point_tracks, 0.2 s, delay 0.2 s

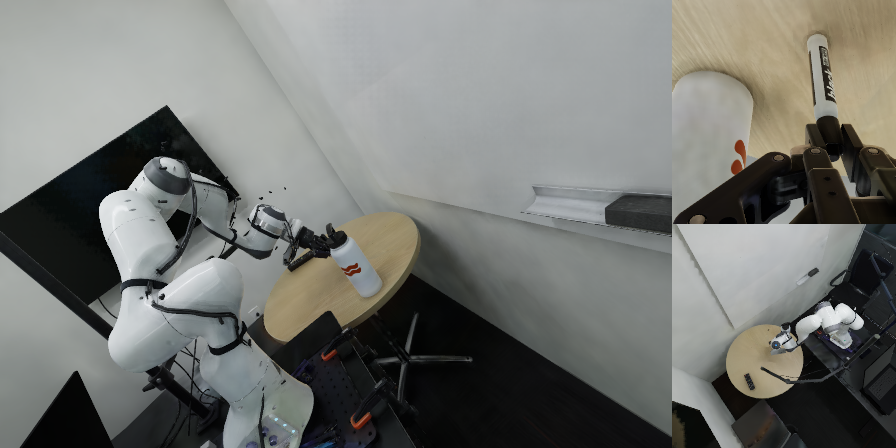R 6 115 1224, 88 46 11, 14 -48 87, 17. Camera 647, -53 -77 -36
0: (309.1, 240.1, 1.210)
1: (336.8, 257.4, 1.207)
2: (338.1, 251.9, 1.240)

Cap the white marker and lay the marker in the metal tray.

0: (310.8, 223.9, 1.188)
1: (339.1, 240.8, 1.187)
2: (339.7, 238.6, 1.205)
